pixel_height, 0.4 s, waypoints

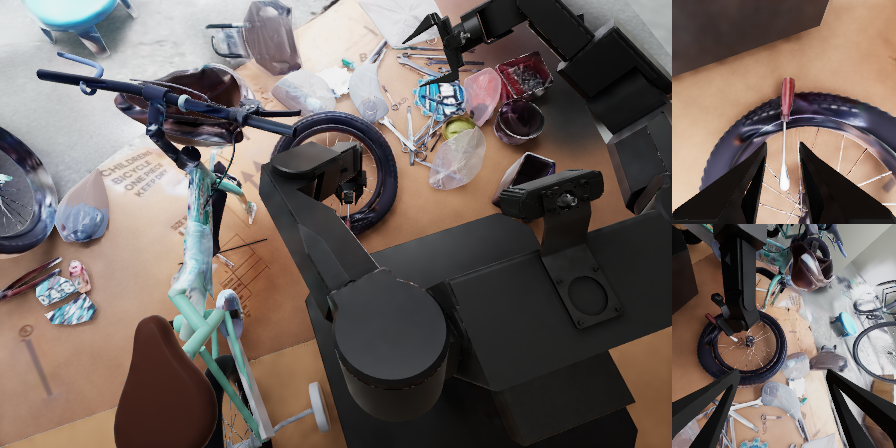R 179 602 573, -83 55 -12, -45 -52 72, 95. L 39 948 380, 4 89 -46, -100 4 1, 37. Camera 1075, 0 95 31, 100 0 0

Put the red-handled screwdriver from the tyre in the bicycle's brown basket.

R416063473500500500501 L348202116499502505501
